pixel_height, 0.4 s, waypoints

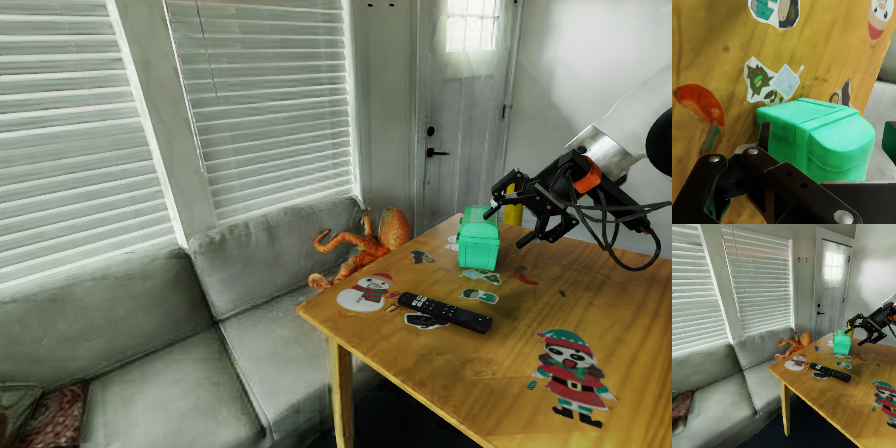R 295 279 573, -61 76 24, -70 -66 27, 80. Camera 374, -3 38 92, 100 9 0

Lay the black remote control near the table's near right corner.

R499222111501500502499
